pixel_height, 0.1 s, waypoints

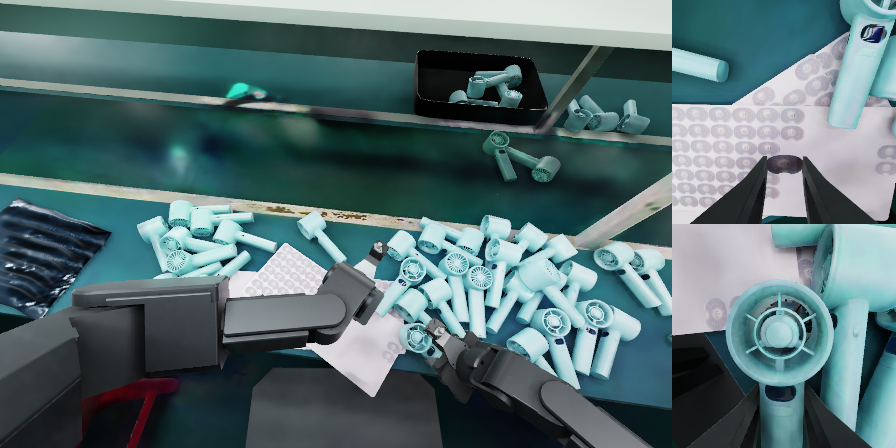R 196 644 72, -34 89 30, 66 1 75, 30. L 32 595 175, 7 98 21, 81 6 -58, 27. Base. Camera 674, 0 87 50, 100 0 0

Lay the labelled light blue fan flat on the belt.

R435356033498500498470 L356280117532505487496 B500500499
